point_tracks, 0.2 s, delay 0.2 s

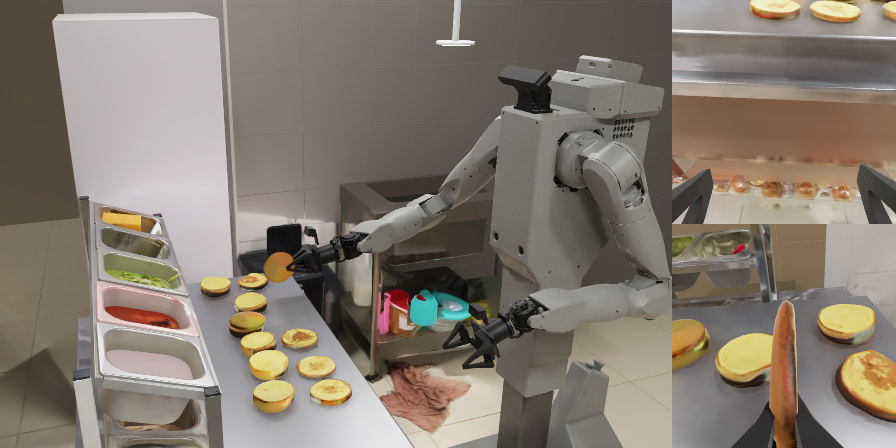R -142 129 1991, -91 29 -29, -36 -24 90, 8. L 304 330 1658, -87 45 -20, -37 -34 86, 89. Base. Camera 895, 0 -94 -34
0: (325.6, 254.8, 2.025)
1: (290.5, 268.1, 1.978)
2: (287.8, 265.4, 2.003)
10: (495.7, 332.0, 1.682)
11: (445.4, 344.2, 1.705)
12: (468.5, 366.4, 1.610)
base: (0.000, 0.000, 0.000)

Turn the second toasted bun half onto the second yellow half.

0: (326.7, 256.7, 2.024)
1: (291.1, 268.1, 1.977)
2: (289.7, 269.7, 2.002)
10: (495.6, 331.9, 1.681)
11: (445.3, 344.1, 1.705)
12: (468.4, 366.3, 1.610)
base: (0.000, 0.000, -0.001)
